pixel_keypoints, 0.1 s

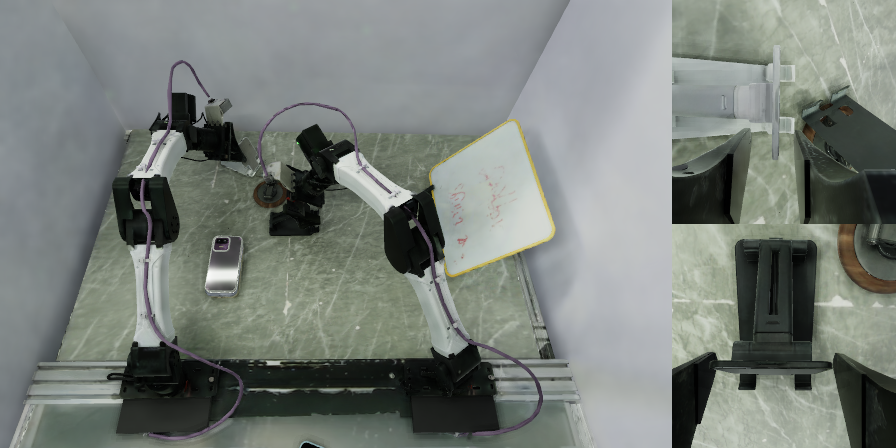R -90 -36 1052, -59 43 68, -4 -86 51, 86. L -273 -188 1136, 58 -7 81, 81 12 -57, 32. Camera 954, 4 -52 -85

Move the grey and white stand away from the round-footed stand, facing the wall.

R496443493471507489470453496 L366396498406400506400400491
